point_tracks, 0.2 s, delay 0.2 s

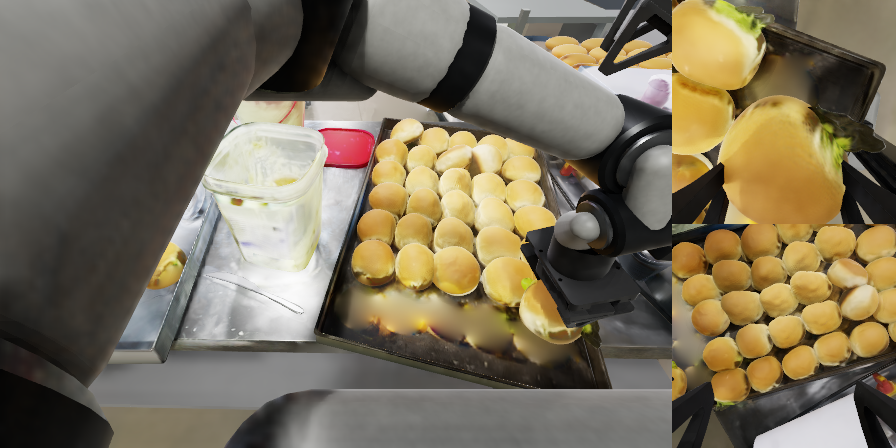R 356 -221 428, -36 48 80, 50 -62 60, 89. L 288 98 425, 26 66 70, 8 71 -70, 63. Base. Camera 500, 0 -70 -71
0: (734.3, -54.3, 0.332)
1: (611.7, 67.1, 0.396)
2: (611.9, 40.6, 0.461)
10: (585.0, 241.8, 0.341)
11: (579.5, 330.5, 0.396)
12: (543.7, 274.0, 0.454)
base: (0.000, 0.000, 0.000)

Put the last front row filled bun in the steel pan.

0: (734.4, -54.3, 0.332)
1: (611.8, 67.1, 0.395)
2: (612.0, 40.6, 0.461)
10: (526.0, 238.8, 0.344)
11: (527.3, 326.2, 0.401)
12: (499.2, 272.2, 0.457)
